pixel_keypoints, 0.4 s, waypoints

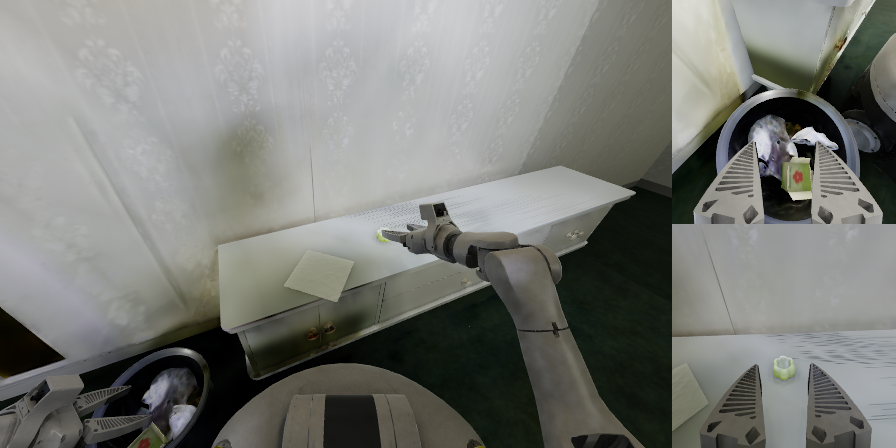R 192 20 771, -31 -11 94, 94 -21 28, 81. L -477 427 580, 33 36 87, 82 35 -45, 91. Base. Camera 989, 0 -81 -59

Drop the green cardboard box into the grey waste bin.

R585518500546516498575504502 L206777398294782408271728423
